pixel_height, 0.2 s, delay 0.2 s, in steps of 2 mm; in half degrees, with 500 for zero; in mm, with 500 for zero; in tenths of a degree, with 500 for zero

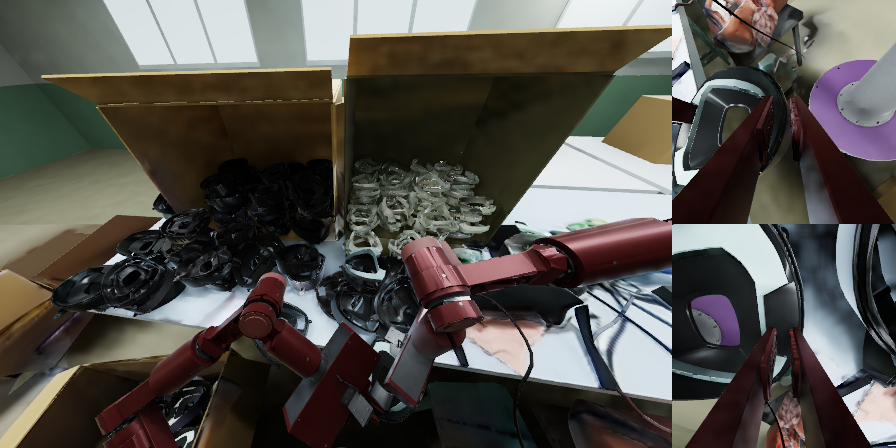R 148 510 114, 8 99 10, 63 -12 77, 10. L 63 506 28, 63 72 -28, -63 26 -74, 12. Base. Camera 1306, -1 67 74, 100 2 0

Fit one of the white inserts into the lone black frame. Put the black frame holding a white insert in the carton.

R408357407499499501501 L376410400500500499488 B500500500
